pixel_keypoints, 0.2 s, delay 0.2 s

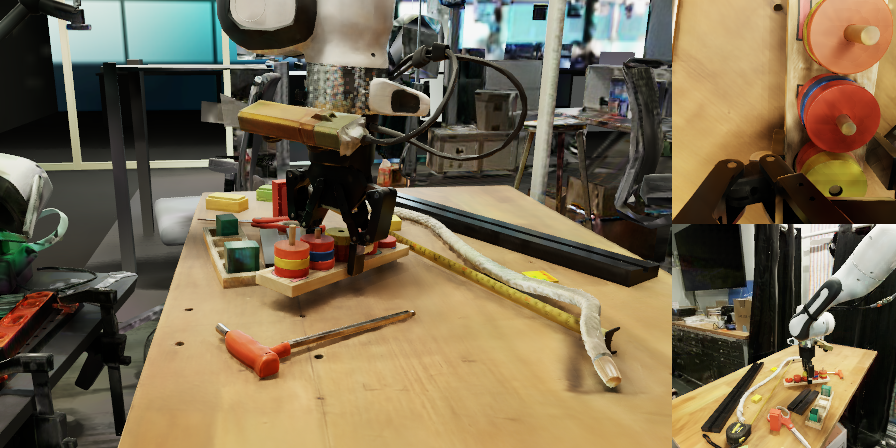R -2 42 725, -7 96 25, -77 -21 60, 54. Camera 265, 0 -96 -27

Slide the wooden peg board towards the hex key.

R474399460481569473468556452
